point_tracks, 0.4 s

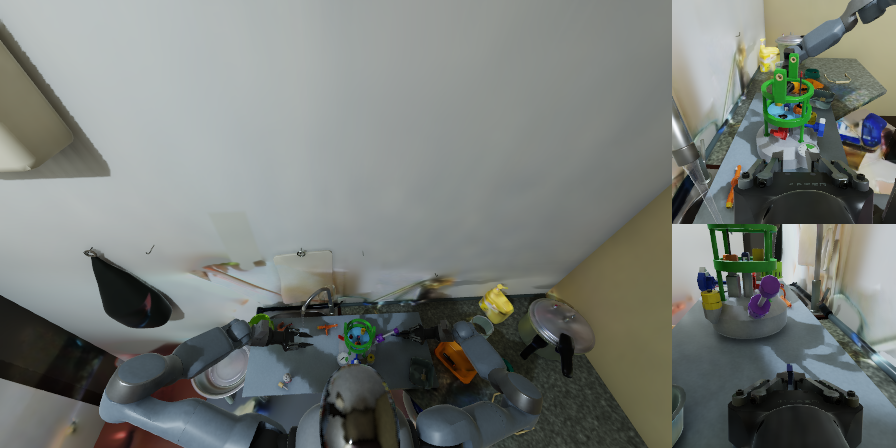R 303 538 1245, -89 21 40, 14 -72 68, 8. L -103 480 1058, 86 28 42, 11 71 -70, 29. Camera 1313, -1 -70 -72
0: (423.9, 333.9, 1.198)
1: (398.6, 337.8, 1.236)
2: (398.4, 332.0, 1.255)
10: (283.2, 337.9, 1.008)
11: (311.2, 346.9, 1.041)
12: (310.7, 334.6, 1.075)

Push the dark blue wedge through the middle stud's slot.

0: (426.1, 331.5, 1.178)
1: (400.2, 334.5, 1.220)
2: (400.1, 330.3, 1.233)
10: (283.2, 337.9, 1.008)
11: (311.2, 347.0, 1.040)
12: (310.6, 334.5, 1.076)
